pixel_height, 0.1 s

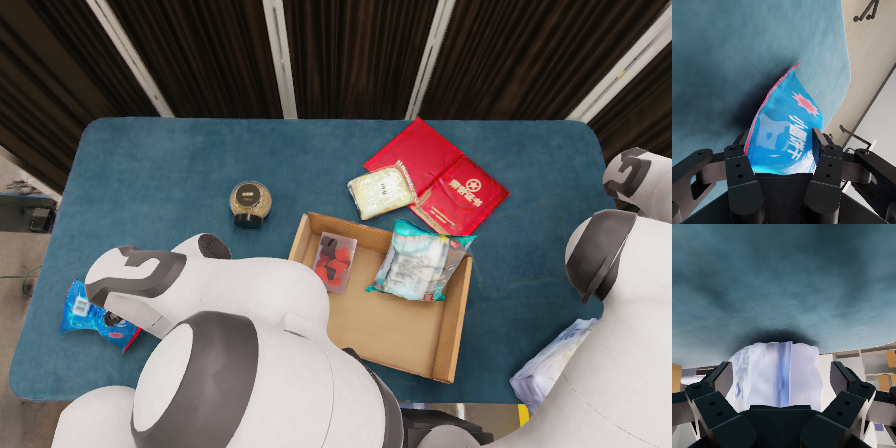R 586 816 127, -38 54 -75, 89 -1 -45, 85. L -445 824 112, -74 62 -24, -42 -72 -55, 49. Camera 872, 1 93 36, 100 -1 0

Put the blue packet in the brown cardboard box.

R608306056500500500499 L123314050500500501460
